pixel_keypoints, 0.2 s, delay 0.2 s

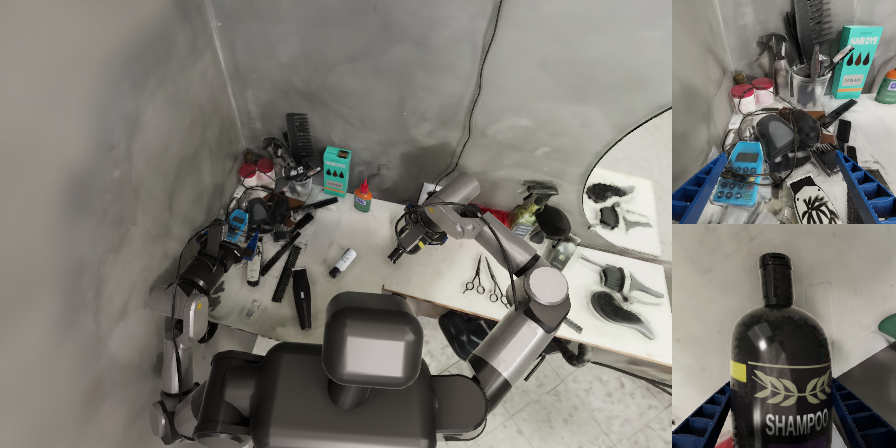R 242 22 1154, -7 31 95, -69 -70 17, 81. L -275 16 1114, 30 -64 71, 95 28 -15, 101. Camera 1081, 2 -52 -85

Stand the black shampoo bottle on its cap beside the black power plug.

R588488476592495489573482478
